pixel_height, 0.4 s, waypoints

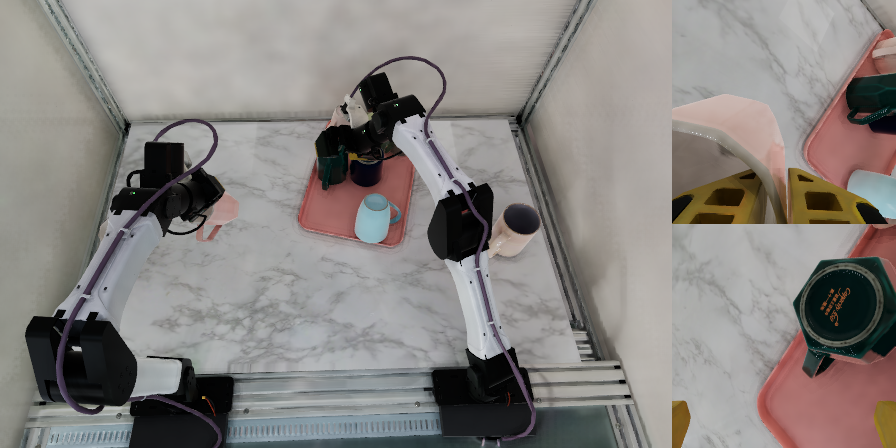R 12 813 657, -60 78 19, 78 51 35, 92. L -245 763 513, 21 76 62, 76 -52 39, 8. Camera 967, 1 87 50, 100 -1 0

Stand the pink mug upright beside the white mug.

R340149129542473466501 L188203169457475528492
